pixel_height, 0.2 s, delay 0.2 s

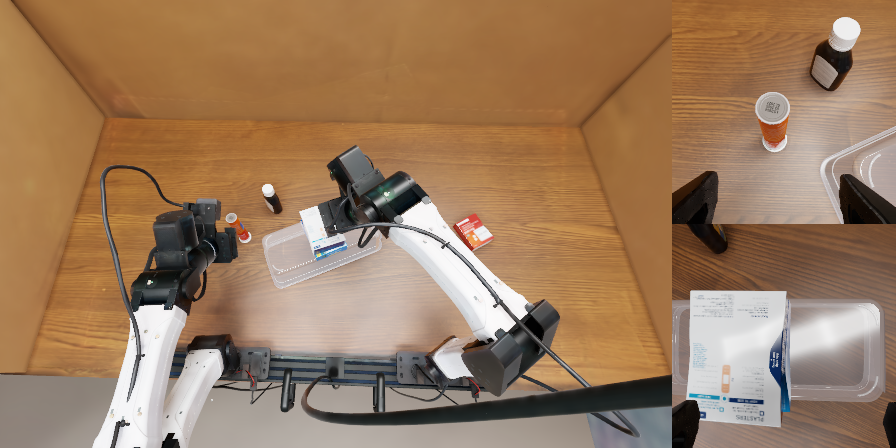R 14 633 307, -23 90 37, 91 7 40, 89. L -271 680 283, 2 73 68, 100 -2 -1, 58. Camera 874, -1 91 41, 100 2 0

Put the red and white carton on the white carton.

R378211240502494498501 L225231166496495502501
